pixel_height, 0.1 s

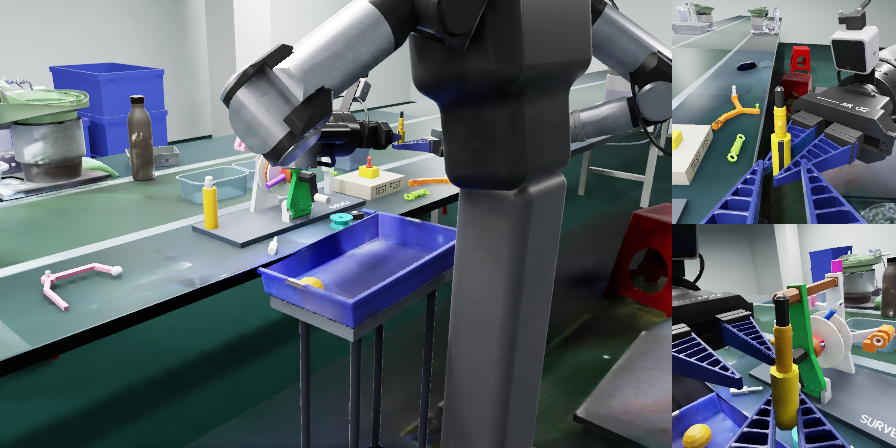R 133 284 1332, -100 -2 -4, -4 12 99, 16. L 121 259 1312, 67 11 73, 74 -7 -67, 30. Camera 473, 0 33 94, 100 -1 0

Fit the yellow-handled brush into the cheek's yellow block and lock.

R397145189500500500484 L391136215500500500501
